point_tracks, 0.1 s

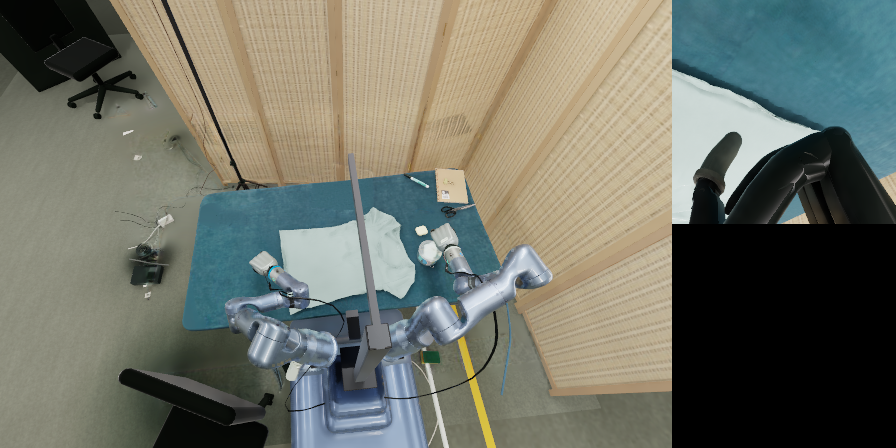R 432 84 1240, 2 50 86, -31 -82 49, 92, tips -42 79 131, -47 159 133, -52 85 92, -53 85 63, -65 89 49. L -276 176 1312, 17 14 98, -75 -62 22, 72, tips 13 76 136, 25 138 147, 33 71 96, 41 79 75, 56 80 64. Camera 1321, -3 -50 -86
0: (453.8, 230.5, 1.136)
1: (451.5, 257.5, 1.212)
2: (438.0, 233.5, 1.267)
3: (-0.042, 0.079, 0.131)
4: (-0.047, 0.159, 0.133)
5: (-0.052, 0.085, 0.092)
6: (-0.053, 0.085, 0.063)
7: (-0.065, 0.089, 0.049)
10: (258.7, 265.7, 1.195)
11: (262.8, 258.8, 1.322)
12: (278.2, 273.1, 1.302)
13: (0.013, 0.076, 0.136)
14: (0.025, 0.138, 0.147)
15: (0.033, 0.071, 0.096)
16: (0.041, 0.079, 0.075)
17: (0.056, 0.080, 0.064)

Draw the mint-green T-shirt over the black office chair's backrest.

0: (453.6, 230.5, 1.136)
1: (451.7, 258.1, 1.211)
2: (437.6, 232.9, 1.268)
10: (266.8, 263.3, 1.219)
11: (268.9, 260.7, 1.345)
12: (284.4, 271.3, 1.326)
13: (0.013, 0.077, 0.135)
14: (0.026, 0.136, 0.147)
